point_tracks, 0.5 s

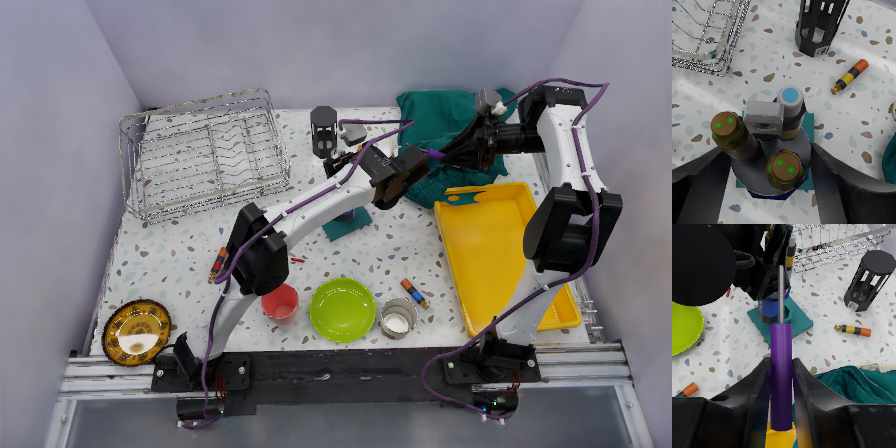R 217 -141 873, -97 1 24, 10 -88 46, 17. L 17 -102 959, -44 -41 80, 86 -43 26, 60. Camera 961, 0 -49 -87
0: (506.6, 150.9, 0.843)
1: (443.4, 161.6, 0.864)
2: (443.2, 146.9, 0.881)
10: (371.0, 197.7, 0.863)
11: (358.9, 171.1, 0.969)
12: (328.0, 185.6, 0.948)

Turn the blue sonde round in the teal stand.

0: (506.6, 151.4, 0.842)
1: (443.3, 158.9, 0.865)
2: (443.1, 151.1, 0.875)
10: (370.5, 194.7, 0.866)
11: (347.6, 166.2, 0.956)
12: (332.6, 173.8, 0.945)
